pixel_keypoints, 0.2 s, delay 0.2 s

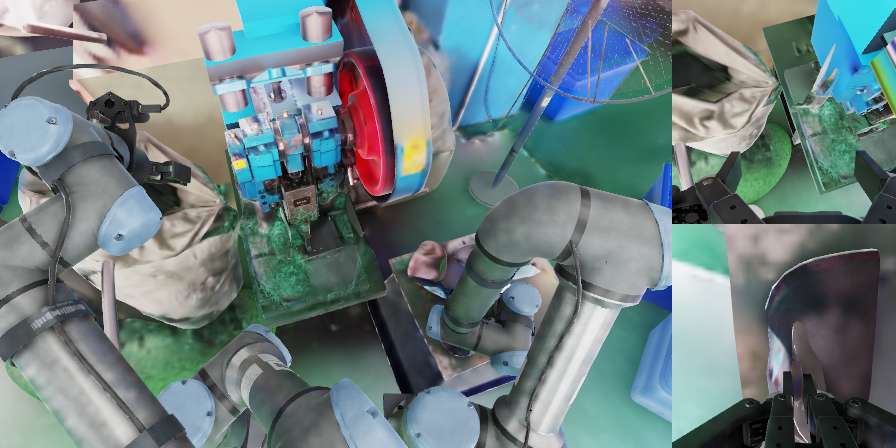R 417 327 1162, 0 53 85, -33 -80 50, 10. L -324 -81 753, 3 7 100, 100 0 -3, 88. Camera 1053, 0 -54 -84

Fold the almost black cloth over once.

R658652503646677505643667500
